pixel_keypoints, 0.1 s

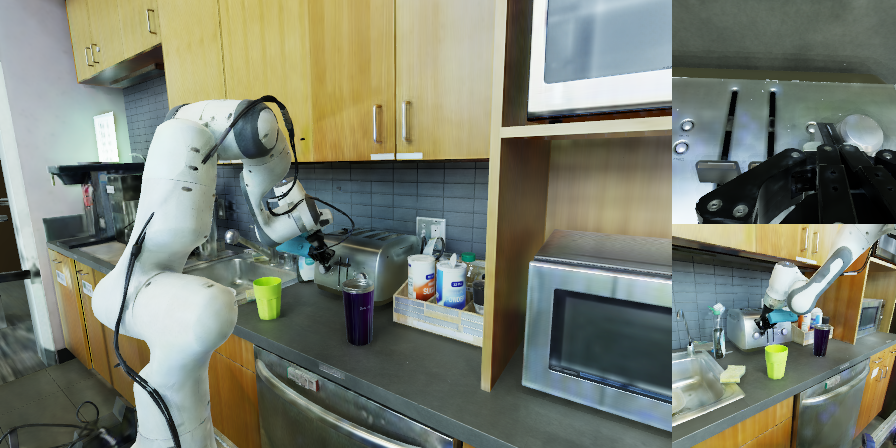R -29 146 1240, 36 77 53, -75 -10 65, 0. Camera 485, -3 -98 -18

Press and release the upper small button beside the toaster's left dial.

R480525503496564503491562503
